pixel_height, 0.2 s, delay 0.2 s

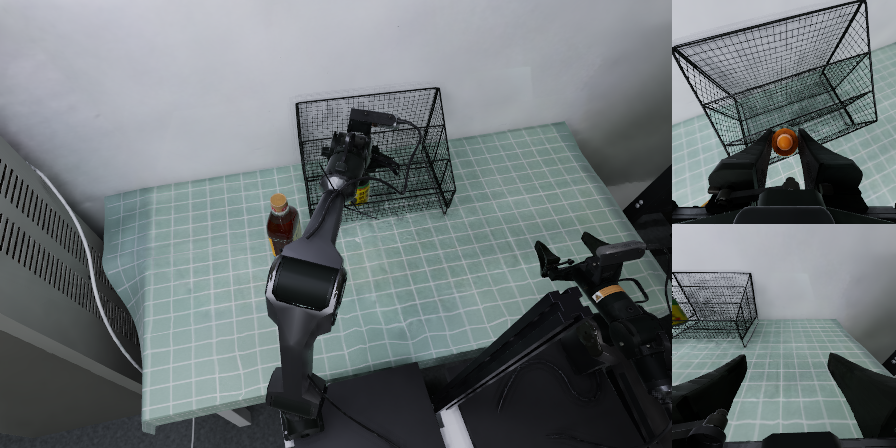R 478 776 431, -18 27 95, 98 -1 19, 100. L 50 704 600, 12 80 59, 98 1 -20, 30. Camera 940, 0 85 52, 100 0 0

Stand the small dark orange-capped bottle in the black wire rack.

L358169202500500500470
